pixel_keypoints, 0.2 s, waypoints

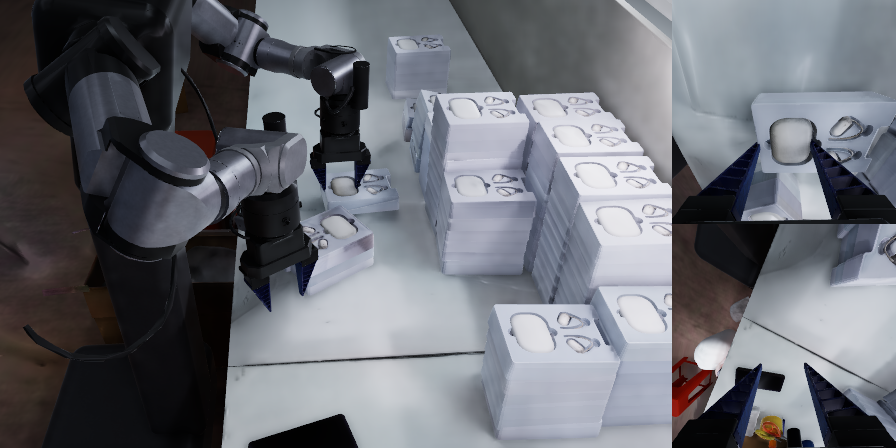R -87 126 1101, 1 78 63, 82 -36 44, 63. L 10 -88 1510, 0 79 61, 99 -10 13, 72. Camera 935, 0 -78 -62

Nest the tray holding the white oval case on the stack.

R445530500427626499470594501 L506365480523434477488434485
